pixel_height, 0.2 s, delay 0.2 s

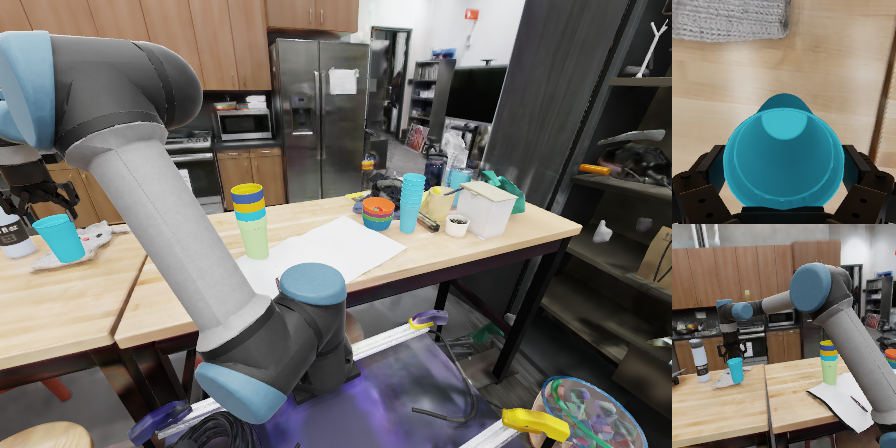R -728 329 625, 0 100 0, 91 0 42, 72. Camera 520, 0 48 88, 100 0 0

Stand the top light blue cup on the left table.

R055244122500499500460
